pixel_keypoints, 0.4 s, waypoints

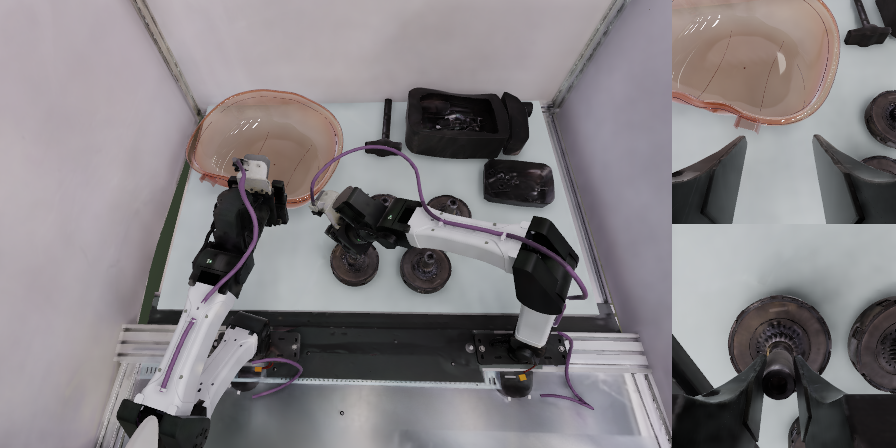R 31 49 915, -44 12 89, 51 -78 36, 24. L -143 -64 825, 15 -68 72, 99 10 -11, 56. Camera 950, -6 -46 -88

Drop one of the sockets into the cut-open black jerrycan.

R542513451511525461516515452 L418514500450458500419454500
